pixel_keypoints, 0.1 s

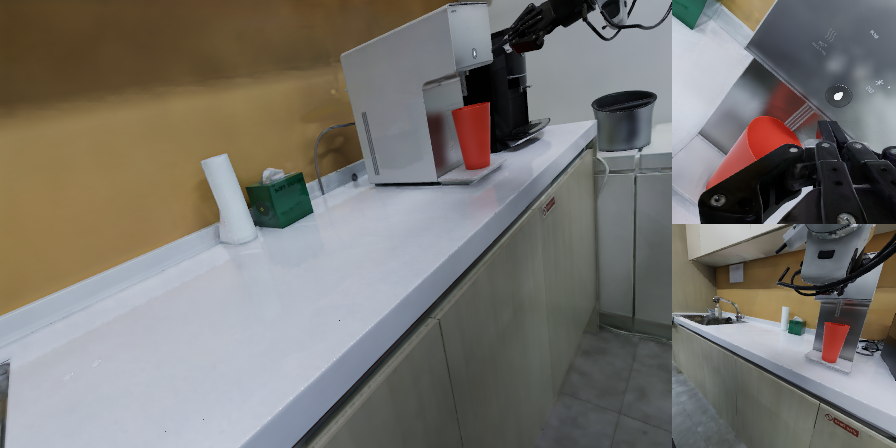R 347 -370 729, -60 27 75, 22 -85 48, 0. Camera 241, -25 -92 -30

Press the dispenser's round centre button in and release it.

R714181517655249513655238517
